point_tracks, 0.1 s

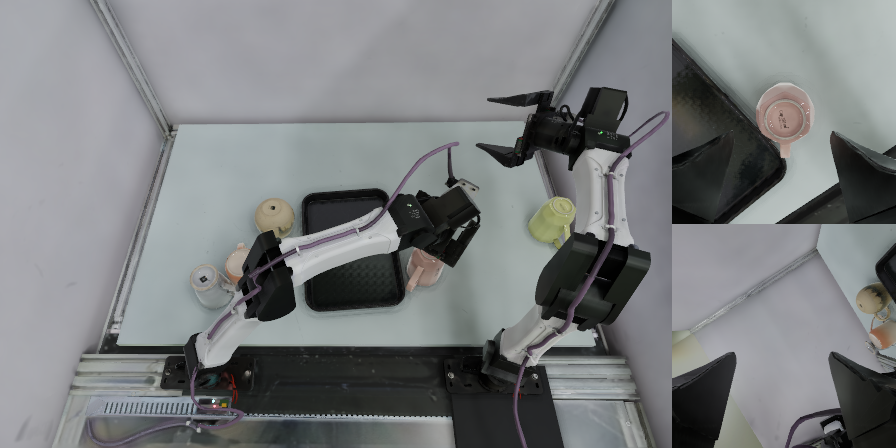R 308 -202 817, -66 -39 64, -7 88 47, 86. L 211 36 887, 39 -3 92, 79 52 -32, 86. Camera 947, -2 -52 -86
0: (549.5, 138.9, 0.740)
1: (496.7, 96.1, 0.792)
2: (483.5, 149.1, 0.842)
10: (421.7, 245.1, 0.777)
11: (454.6, 254.0, 0.870)
12: (412.0, 228.1, 0.904)

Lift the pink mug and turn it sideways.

0: (549.5, 138.7, 0.740)
1: (496.7, 95.9, 0.792)
2: (483.5, 148.9, 0.841)
10: (422.3, 247.4, 0.791)
11: (454.4, 256.1, 0.884)
12: (412.5, 230.5, 0.918)
